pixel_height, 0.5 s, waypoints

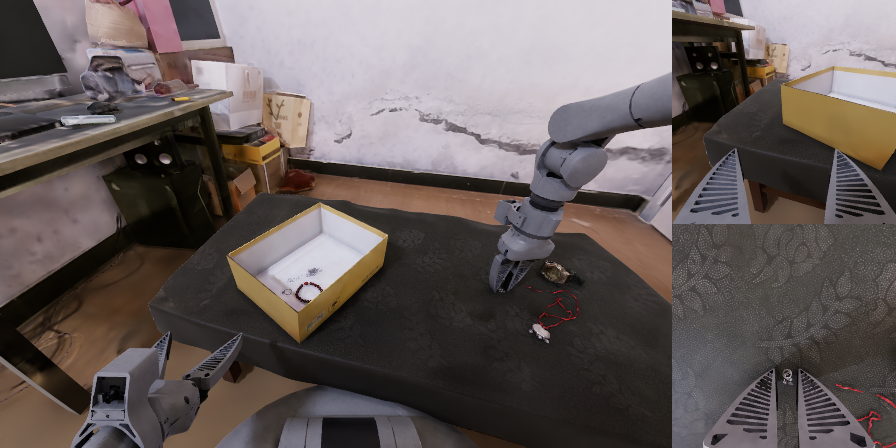R 418 522 467, 0 100 0, 99 0 13, 26. L -241 464 281, -1 41 91, 100 2 0, 119. Base. Camera 538, 0 58 81, 100 0 0

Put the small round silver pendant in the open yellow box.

R501285015500501500495 L204340074 B500500500
